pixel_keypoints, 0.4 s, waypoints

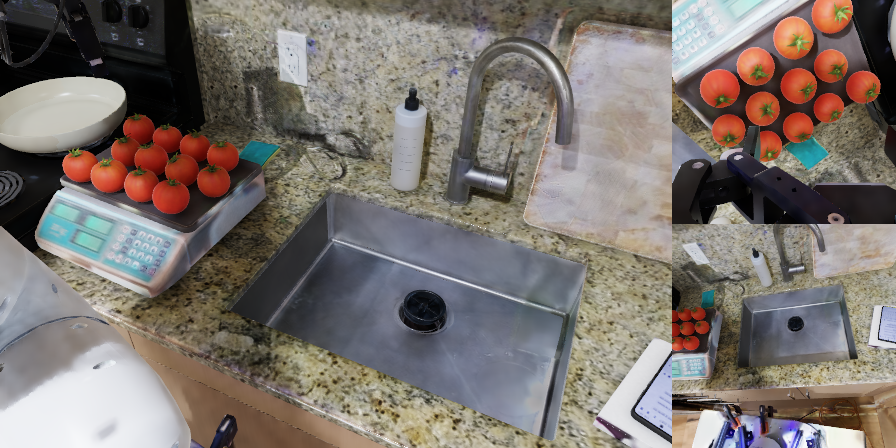R -369 -251 823, 0 59 81, -52 -69 50, 89. Camera 825, 0 -77 -63

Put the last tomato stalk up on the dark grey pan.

R190124485249249477223209485
